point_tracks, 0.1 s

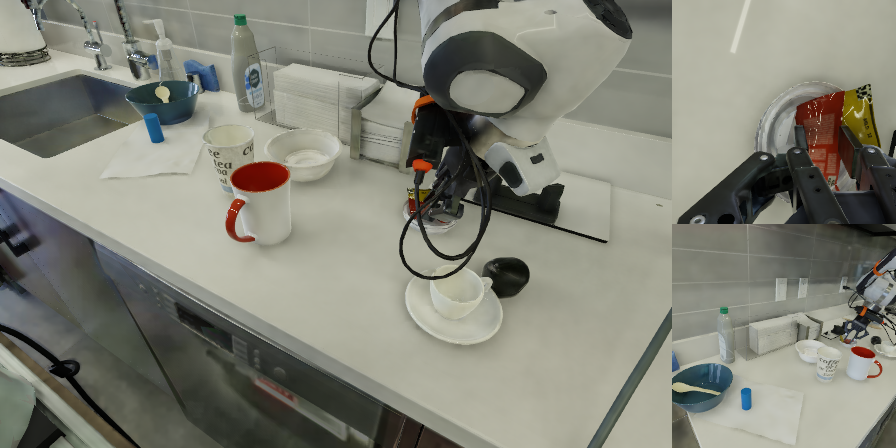R 158 -28 617, -23 47 85, 24 -82 52, 30. Camera 398, 0 -77 -63
0: (469.4, 163.0, 0.516)
1: (429.2, 219.2, 0.604)
2: (432.3, 195.6, 0.630)

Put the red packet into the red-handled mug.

0: (477.0, 136.5, 0.490)
1: (434.3, 191.8, 0.587)
2: (435.5, 182.2, 0.597)
